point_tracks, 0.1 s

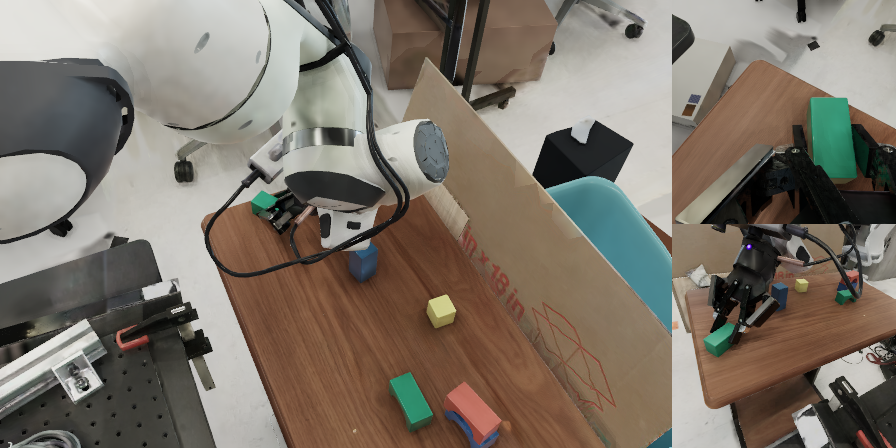R -95 -25 928, -59 16 79, 55 -64 54, 35. Camera 727, 0 -64 -77
0: (318.0, 191.8, 0.833)
1: (262.1, 219.0, 0.913)
2: (284.1, 196.4, 0.943)

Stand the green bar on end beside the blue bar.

0: (320.0, 191.9, 0.839)
1: (271.1, 211.4, 0.928)
2: (279.1, 203.0, 0.939)
